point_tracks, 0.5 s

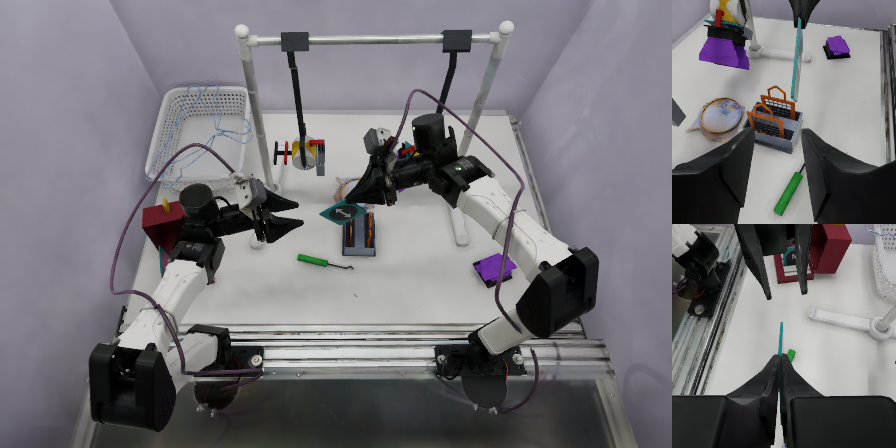R 29 -54 792, -97 23 12, -15 -86 49, 2. L -85 -23 821, 95 -25 18, 30 84 -46, 41. Camera 956, 0 -50 -87
0: (408.8, 183.2, 0.778)
1: (351.2, 202.1, 0.787)
2: (349.4, 192.9, 0.798)
10: (238.5, 227.3, 0.800)
11: (299.2, 225.3, 0.807)
12: (291.8, 201.3, 0.835)

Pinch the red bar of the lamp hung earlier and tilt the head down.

0: (412.3, 191.8, 0.759)
1: (351.1, 188.0, 0.781)
2: (353.3, 179.6, 0.789)
10: (243.3, 235.0, 0.822)
11: (296.1, 211.4, 0.857)
12: (277.9, 194.7, 0.880)
